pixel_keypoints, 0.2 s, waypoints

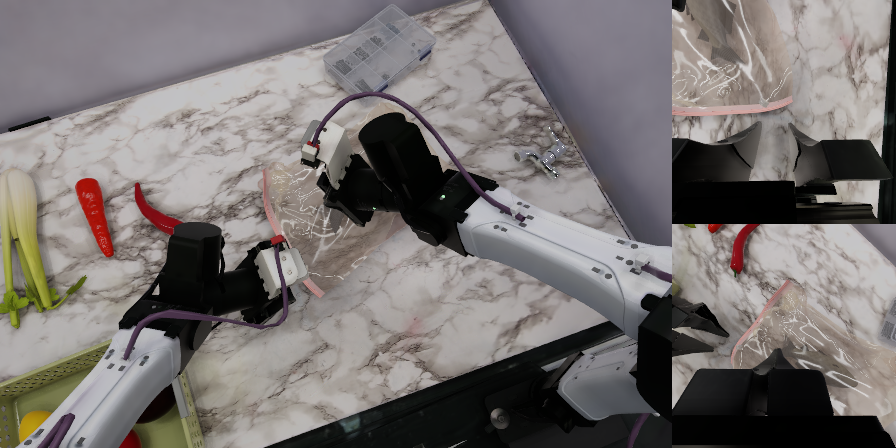R -11 -38 674, -74 -9 66, 38 -87 32, 0. L -85 101 700, 72 -10 69, 41 86 -31, 44. Camera 743, -1 -33 -95

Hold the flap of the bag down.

R556468509493468512498452511 L391600519463607516447551518
